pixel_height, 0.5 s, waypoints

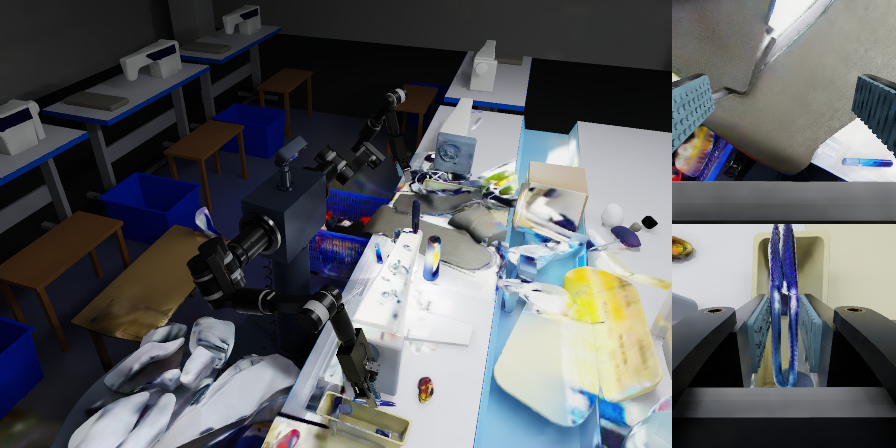R 98 1126 836, 32 94 -11, -33 0 -94, 20. L 299 1083 1926, 26 95 -14, 21 -20 -96, 84. Base. Camera 1285, 0 56 83, 100 0 0

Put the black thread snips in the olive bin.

R377401154500504500494 L405179202500500500500 B500500501
